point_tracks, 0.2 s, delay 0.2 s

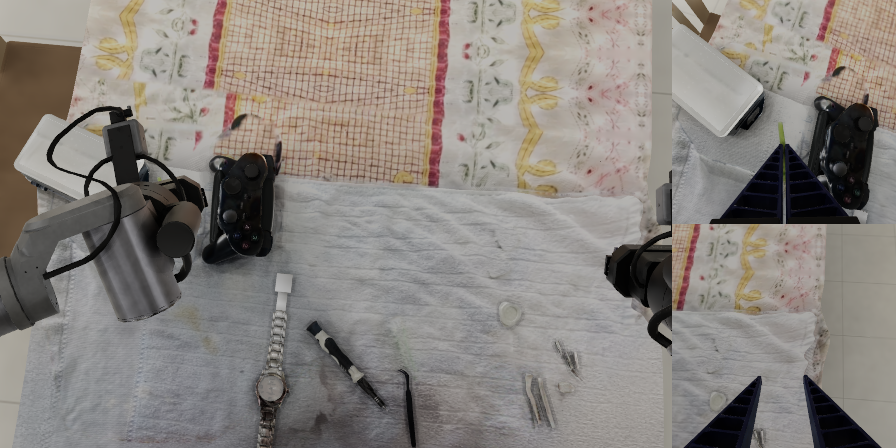R 366 34 991, 0 -28 96, 100 1 0, 43. L -221 -38 1046, -9 -27 96, 97 -24 2, 5. Camera 1104, 0 -29 -96
0: (675.9, 286.6, 0.876)
1: (610.6, 251.5, 0.991)
2: (662.6, 252.0, 0.991)
10: (151.4, 219.0, 0.931)
11: (172.9, 192.3, 1.046)
12: (154.2, 196.9, 1.046)

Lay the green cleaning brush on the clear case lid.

0: (675.9, 286.6, 0.876)
1: (610.0, 251.6, 0.991)
2: (663.1, 252.1, 0.992)
10: (134.5, 209.0, 0.936)
11: (153.7, 184.4, 1.052)
12: (138.8, 188.8, 1.051)
